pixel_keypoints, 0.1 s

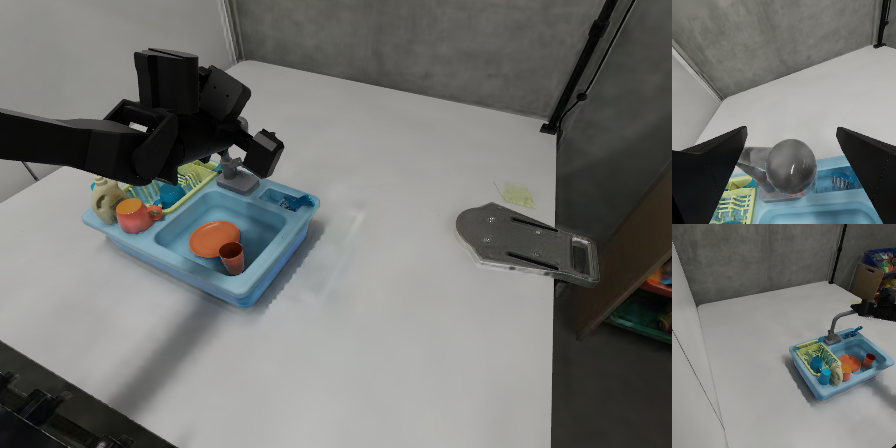R -145 -168 589, 31 -40 86, 83 55 -5, 85. Camera 576, 1 -70 -71

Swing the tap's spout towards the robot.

R367363494384321499442359486
